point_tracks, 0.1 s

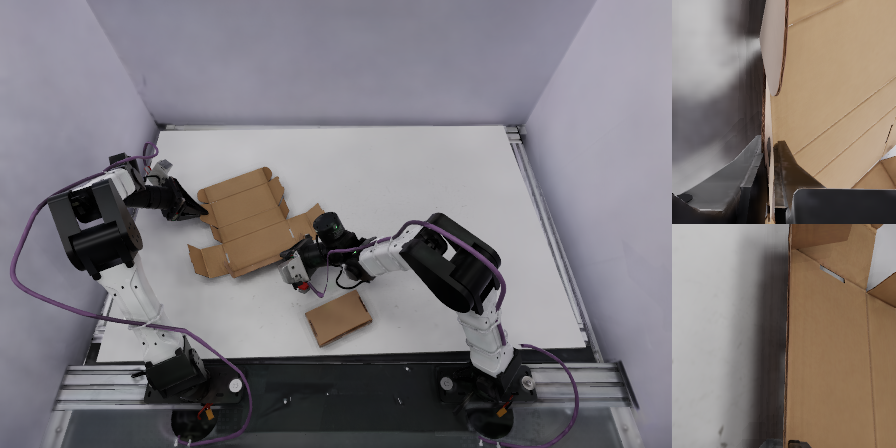R -129 82 916, -90 20 38, -31 -92 -24, 2. L -362 -36 994, 58 2 82, 64 -63 -44, 1. Camera 862, 0 -51 -86
0: (327.3, 248.5, 0.870)
1: (285.7, 261.0, 0.919)
2: (282.7, 253.2, 0.913)
10: (158.8, 208.5, 0.896)
11: (203.8, 208.1, 0.990)
12: (200.0, 213.3, 0.999)

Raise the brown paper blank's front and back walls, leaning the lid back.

0: (328.8, 248.2, 0.873)
1: (287.6, 261.5, 0.921)
2: (284.8, 254.2, 0.917)
10: (161.4, 210.0, 0.901)
11: (206.2, 209.9, 0.993)
12: (202.6, 214.7, 1.002)
